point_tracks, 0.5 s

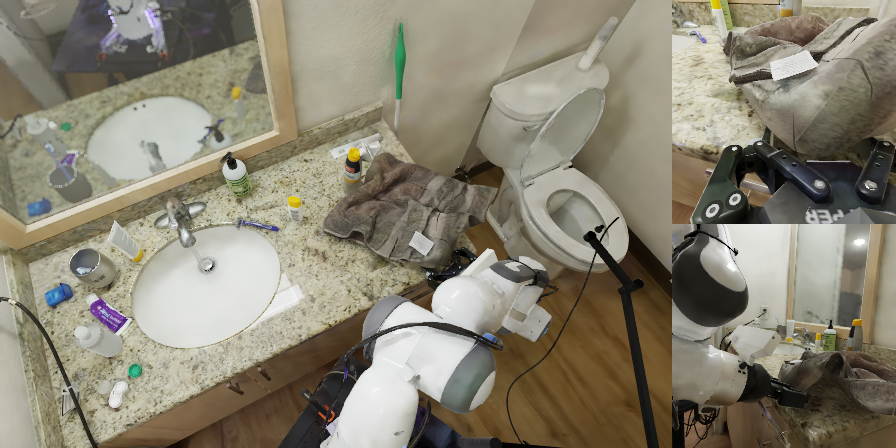R 276 95 1229, -61 -45 65, 75 -59 30, 88. Camera 1151, 0 -45 -89
0: (466.9, 279.5, 1.151)
1: (419.7, 268.8, 1.213)
2: (445.5, 245.8, 1.245)

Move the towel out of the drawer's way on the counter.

0: (466.6, 271.2, 1.126)
1: (422.3, 271.5, 1.213)
2: (448.0, 248.4, 1.245)
